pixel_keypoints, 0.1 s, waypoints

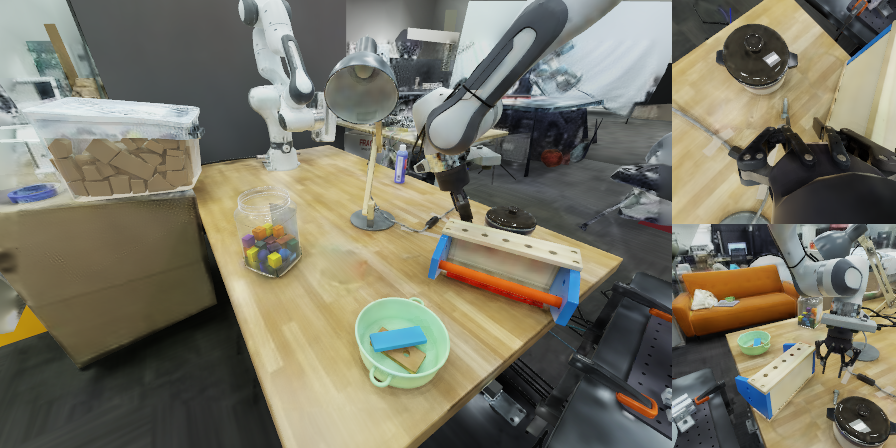R 353 0 716, 42 86 29, -24 41 -88, 46. Camera 437, -2 -87 -49

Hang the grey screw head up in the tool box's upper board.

R602448550622489540626507537
